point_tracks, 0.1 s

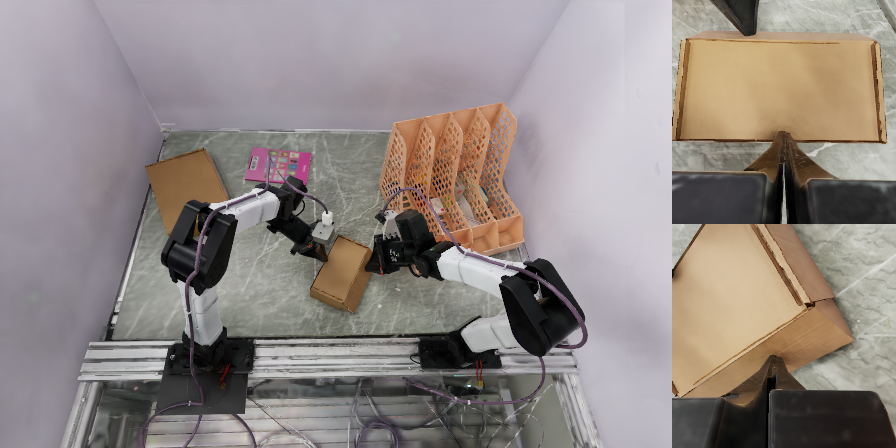R 89 114 991, -66 7 75, 74 -14 66, 0. L -32 91 970, 75 59 28, -41 76 -50, 0. Camera 949, 4 -51 -86
0: (404.4, 266.9, 0.902)
1: (366.3, 266.8, 0.985)
2: (371.3, 265.2, 0.998)
10: (288.3, 231.5, 0.936)
11: (322.5, 261.3, 0.965)
12: (325.7, 255.2, 0.975)

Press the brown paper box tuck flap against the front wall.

0: (403.5, 271.3, 0.909)
1: (366.1, 270.1, 0.993)
2: (371.1, 268.0, 1.006)
10: (288.5, 231.4, 0.937)
11: (322.0, 261.4, 0.968)
12: (325.3, 255.3, 0.977)
